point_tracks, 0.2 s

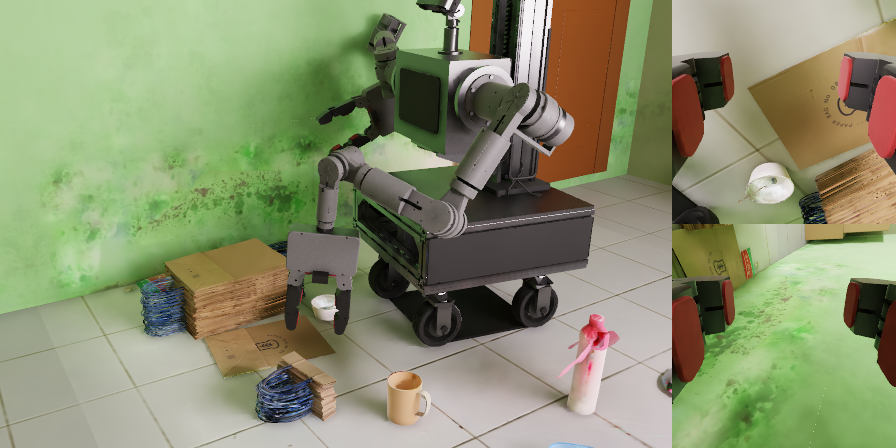R -28 -303 2353, -88 46 -14, -37 -83 -42, 106. L -53 265 1798, -9 87 48, -99 -12 3, 106. Camera 994, 0 -94 -34
0: (358.3, 121.4, 2.370)
1: (334.7, 152.5, 2.379)
2: (321.2, 120.2, 2.327)
10: (319.7, 286.4, 1.741)
11: (292.3, 321.1, 1.800)
12: (339.6, 327.0, 1.796)

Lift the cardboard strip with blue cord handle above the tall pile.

10: (319.6, 289.9, 1.688)
11: (290.2, 330.0, 1.727)
12: (338.7, 329.7, 1.753)
